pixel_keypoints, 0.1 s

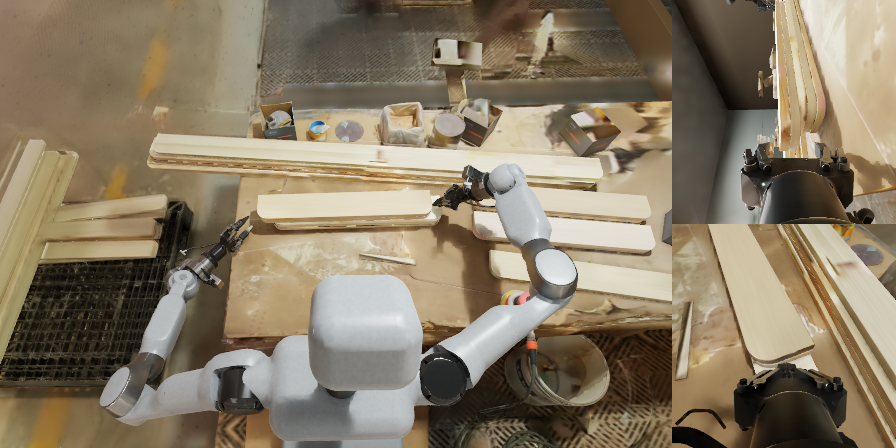R 345 -68 1363, -52 21 82, 33 -84 43, 0. L -303 -3 1331, 61 -67 42, -3 51 86, 66. Camera 1254, -1 -47 -88

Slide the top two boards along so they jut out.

R621458499594475499596468499 L388534500416507497411490503
